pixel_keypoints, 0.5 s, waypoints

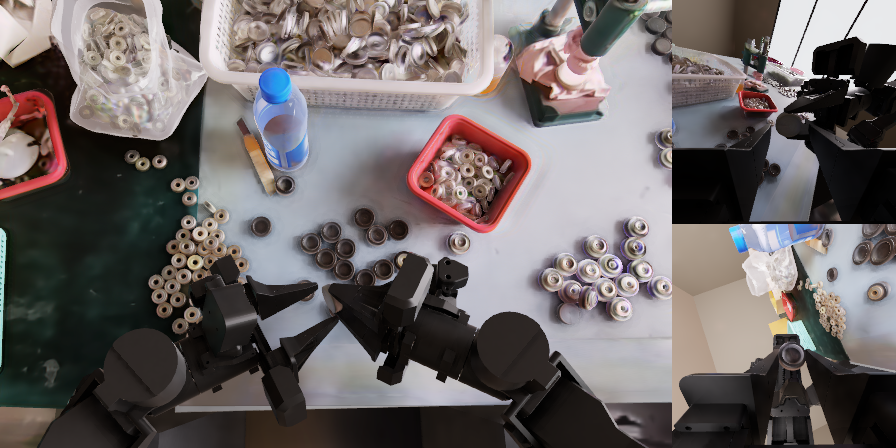R 4 83 544, -89 -34 30, 2 63 77, 28. L -20 90 541, 87 -37 31, 49 68 -55, 43. Camera 741, 0 -28 -96

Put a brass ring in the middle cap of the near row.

R625685532527603564535617557 L344701488446657593419612561
